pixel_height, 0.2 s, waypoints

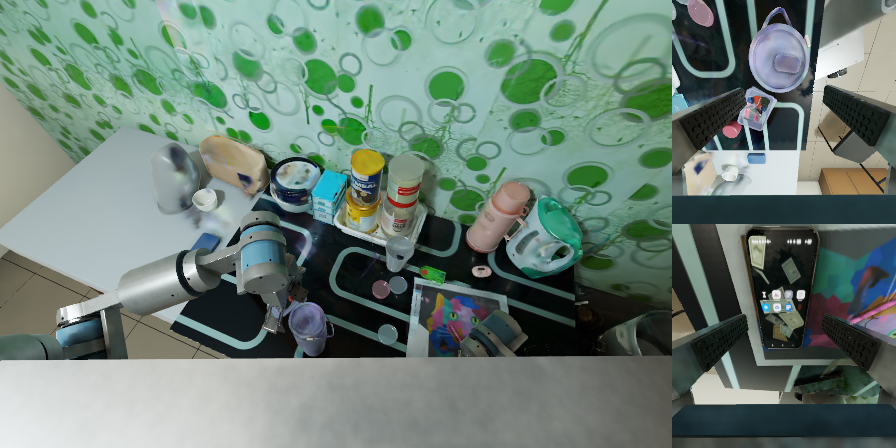R 343 985 123, 23 97 -5, 23 0 97, 92. L -113 745 261, 0 100 0, -34 0 -94, 92. Base. Camera 1149, 0 82 57, 100 0 0

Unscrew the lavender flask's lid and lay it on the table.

R460389165495497505501 L290311403500500500500 B500500500
